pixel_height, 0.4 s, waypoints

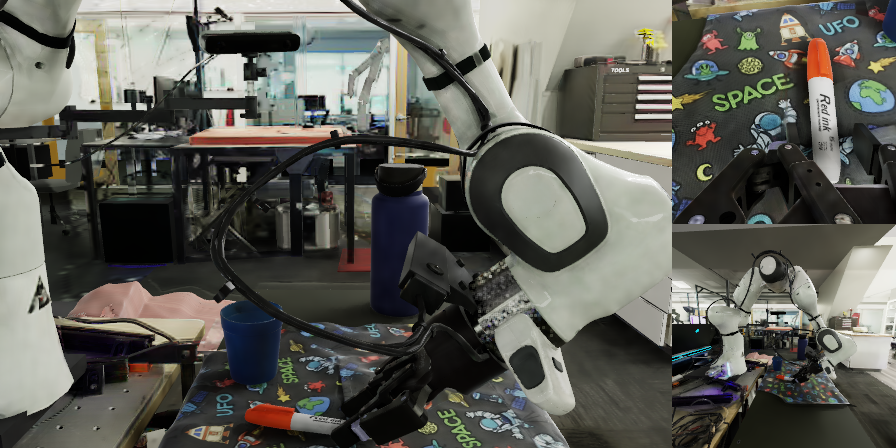R 13 306 495, -75 64 15, 20 0 98, 46. Camera 325, 0 21 98, 100 0 0

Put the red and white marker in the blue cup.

R349420021500500500496
